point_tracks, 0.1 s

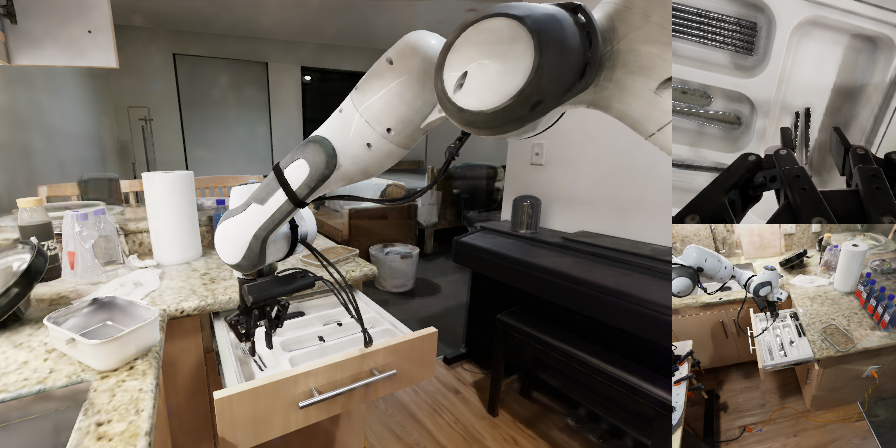R -160 260 689, 0 98 21, -78 14 -61, 31. Camera 344, -2 -97 -22
0: (257.4, 294.1, 0.663)
1: (271.4, 342.6, 0.704)
2: (249.1, 351.4, 0.673)

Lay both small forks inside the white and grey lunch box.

0: (256.0, 304.2, 0.667)
1: (270.8, 351.3, 0.709)
2: (248.9, 360.8, 0.679)
